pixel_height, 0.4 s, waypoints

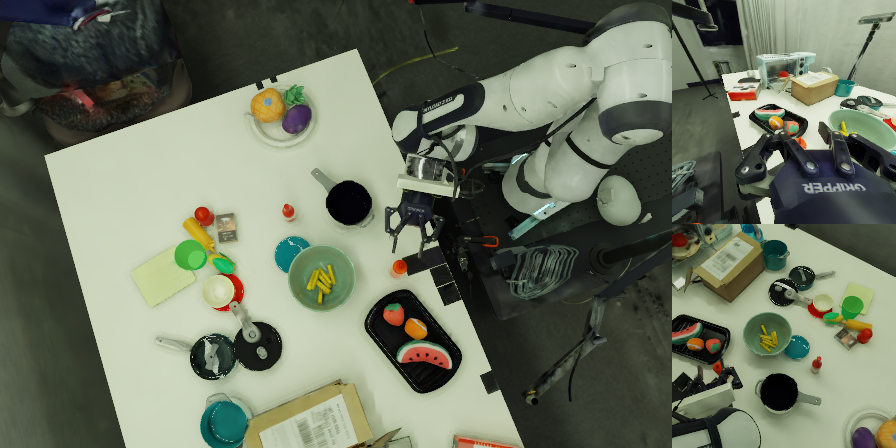R 165 1283 213, -18 31 -93, -98 1 19, 57. Camera 1452, 0 98 21, 100 0 0

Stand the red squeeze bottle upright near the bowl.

R406251170500500500501
